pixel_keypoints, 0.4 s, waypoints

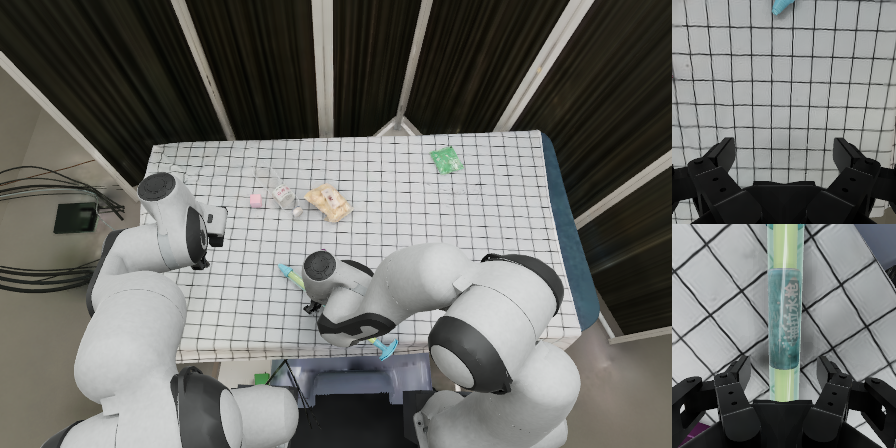R -36 219 1147, -1 40 92, -62 72 -31, 60. L -331 61 1024, -1 40 92, -2 92 -40, 85. Camera 1166, 0 -40 -92

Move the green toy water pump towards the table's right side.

R486597502490607494484617509 L358509500370564500376508500
